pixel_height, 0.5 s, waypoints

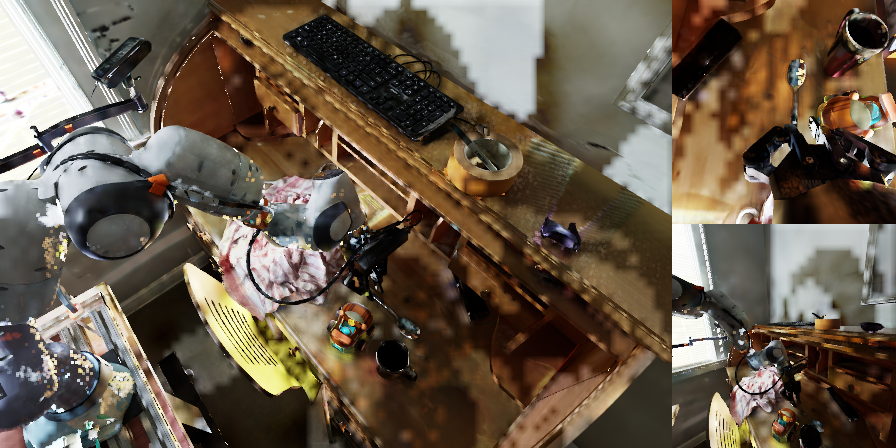R 96 933 423, 33 86 -39, -74 -2 -67, 29. Camera 978, 0 83 56, 100 0 0

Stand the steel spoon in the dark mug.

R375295018502503500499
